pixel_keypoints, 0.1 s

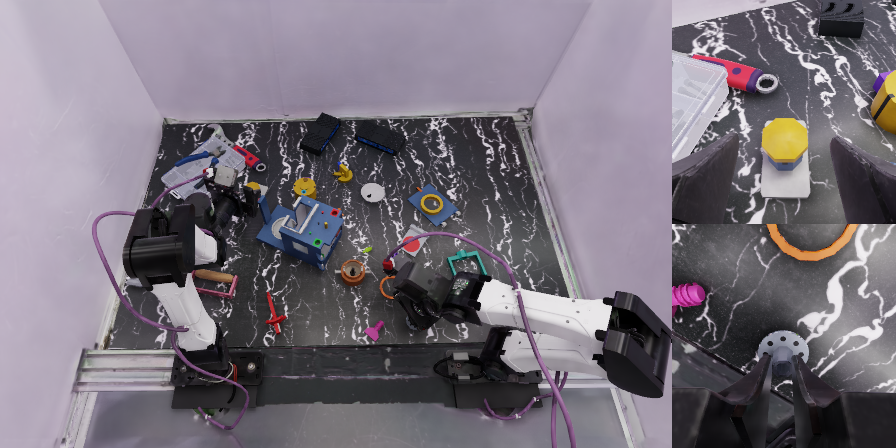R 181 211 938, -23 20 95, 79 -53 30, 14. L -238 -95 1074, 34 -75 56, 94 29 -17, 66. Camera 962, -1 -50 -87

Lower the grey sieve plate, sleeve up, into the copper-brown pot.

R605634483577637488583629483 L387497500426454499394438501
